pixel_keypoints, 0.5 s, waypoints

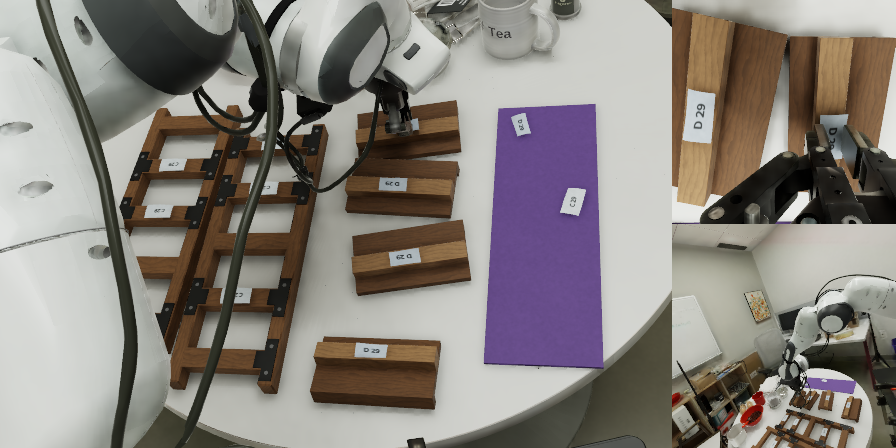R 91 -137 1092, 24 42 87, -2 -90 44, 18. Camera 853, -23 -57 -79

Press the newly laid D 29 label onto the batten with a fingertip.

R550264498567368495565319501
